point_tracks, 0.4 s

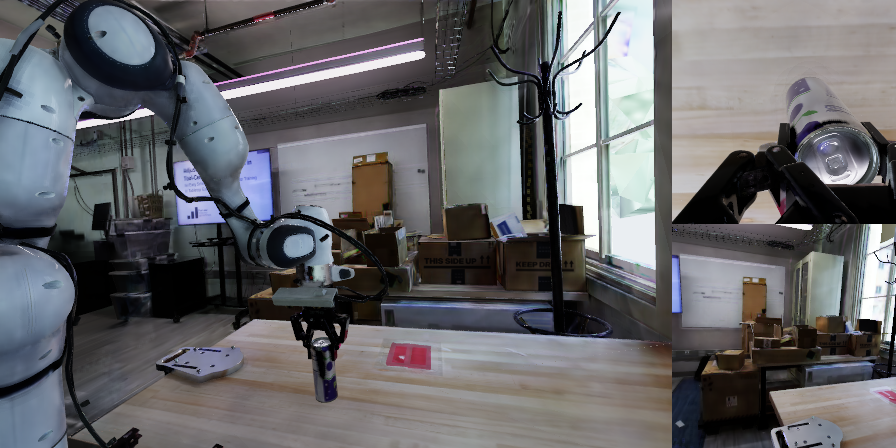R -32 303 704, 8 100 4, -95 6 32, 53. Camera 473, -6 -100 -4
0: (318.3, 303.9, 0.700)
1: (337.4, 356.2, 0.693)
2: (307.8, 353.8, 0.716)

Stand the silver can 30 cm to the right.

0: (350.0, 317.3, 0.687)
1: (359.8, 370.2, 0.687)
2: (345.7, 368.7, 0.697)
